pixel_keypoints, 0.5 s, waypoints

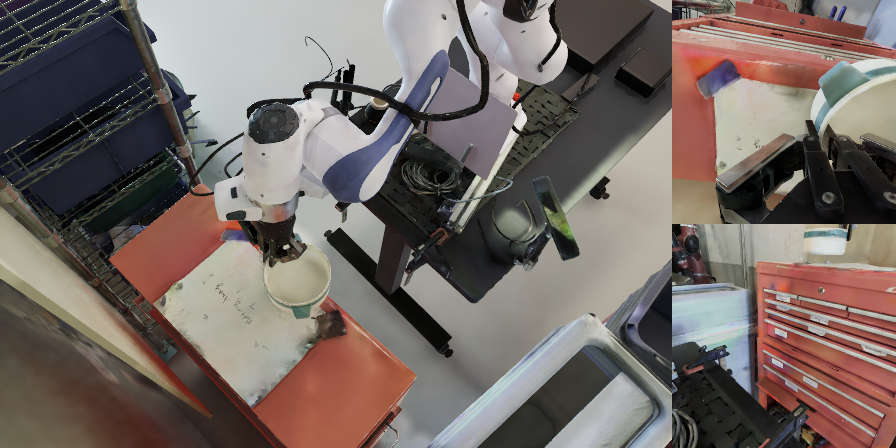R -120 63 1027, -12 59 80, 83 50 -24, 7. Camera 1030, 0 -45 -89

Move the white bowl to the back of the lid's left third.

R454617430447661437455671438
